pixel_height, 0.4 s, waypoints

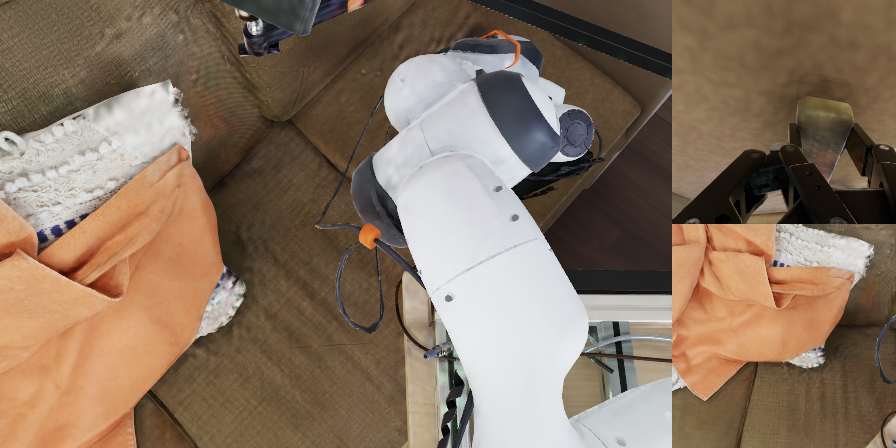R 277 1240 663, -18 86 48, -91 4 -41, 39. Camera 1424, 0 93 36, 100 0 0

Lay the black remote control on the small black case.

R485130183500500500527
